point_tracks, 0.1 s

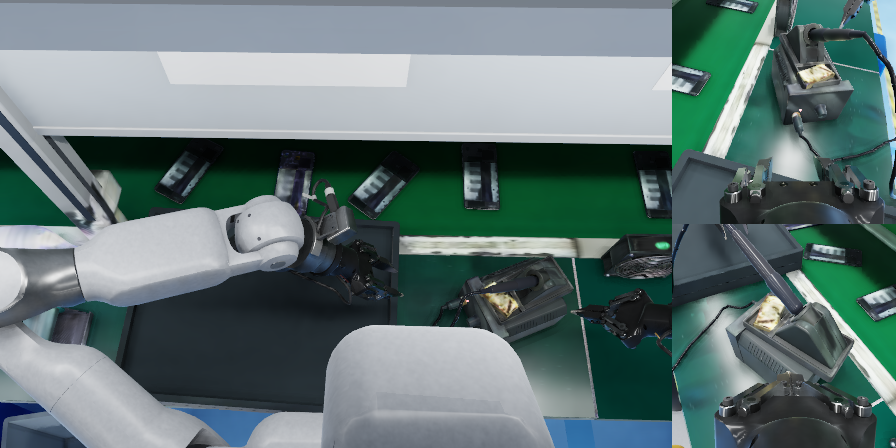R 404 149 998, -56 4 83, 48 -80 36, 0. L 103 101 1027, 67 30 68, 17 82 -54, 45. Camera 1110, -2 -43 -90
0: (646.6, 319.4, 0.899)
1: (574.0, 317.5, 0.995)
2: (578.0, 307.4, 1.002)
10: (350.1, 264.5, 0.945)
11: (399.7, 299.0, 1.009)
12: (391.2, 266.0, 1.044)

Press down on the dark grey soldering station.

0: (636.0, 313.5, 0.904)
1: (566.3, 317.2, 1.001)
2: (569.6, 306.8, 1.009)
10: (377.7, 276.7, 0.963)
11: (425.7, 307.9, 1.028)
12: (414.3, 276.4, 1.064)
